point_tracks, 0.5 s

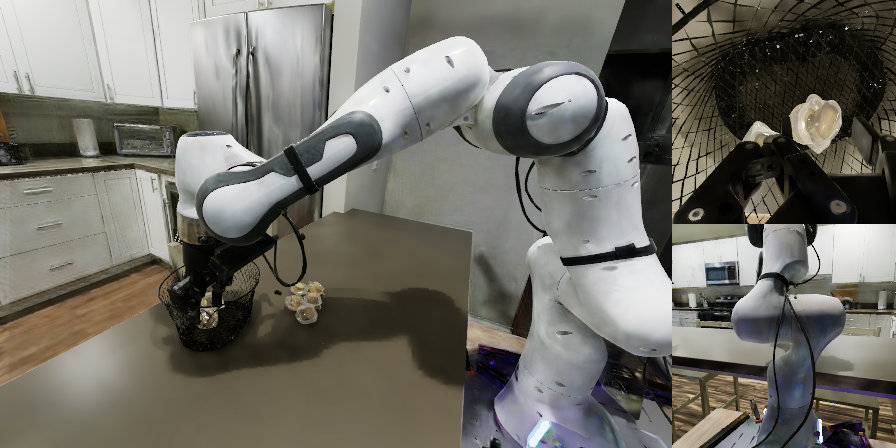R -262 174 553, -18 91 38, -37 29 -88, 53. Camera 408, 7 -94 -34
0: (206.0, 258.8, 0.508)
1: (219.5, 300.5, 0.585)
2: (190.9, 321.1, 0.520)

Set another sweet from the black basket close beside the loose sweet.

0: (206.3, 267.8, 0.513)
1: (219.6, 308.0, 0.590)
2: (191.5, 329.1, 0.526)
